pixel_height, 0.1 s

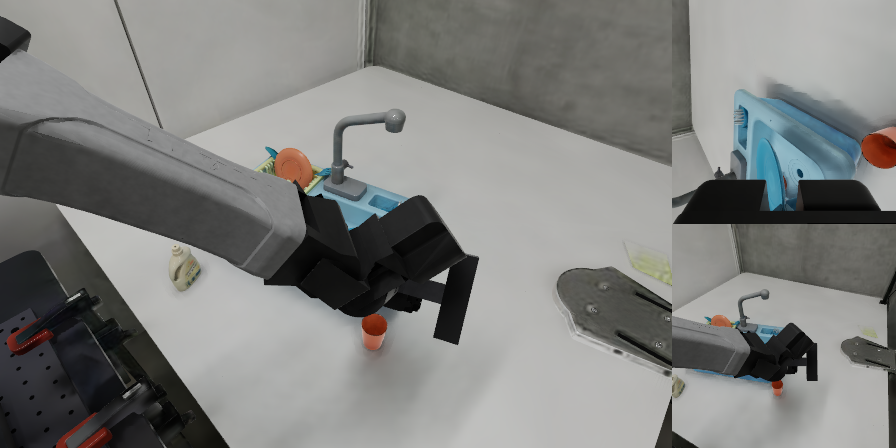R 40 395 355, 32 65 68, -21 75 -62, 1. Camera 568, 0 68 73, 100 0 0

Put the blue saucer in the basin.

R357239183494507501499
